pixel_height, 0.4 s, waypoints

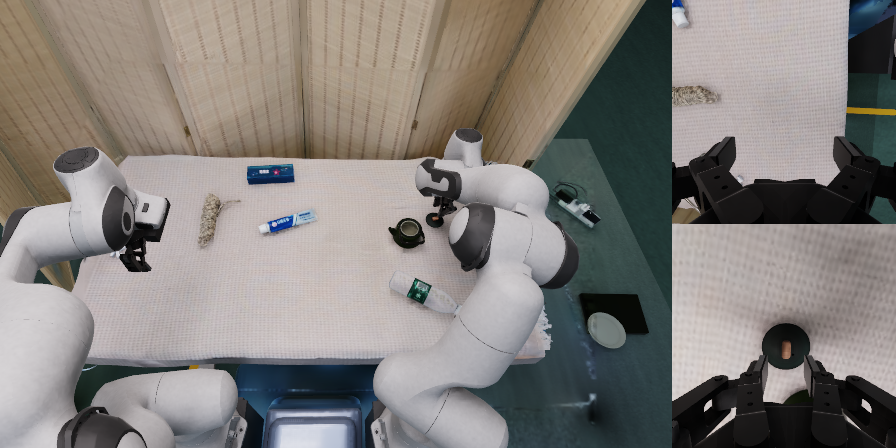R 361 1072 761, 0 100 0, 22 0 -97, 33. L -413 831 458, 0 100 3, -3 3 -100, 85. Camera 1156, 2 84 54, 100 -2 0

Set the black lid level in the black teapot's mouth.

R436215040500500501501 L151251325
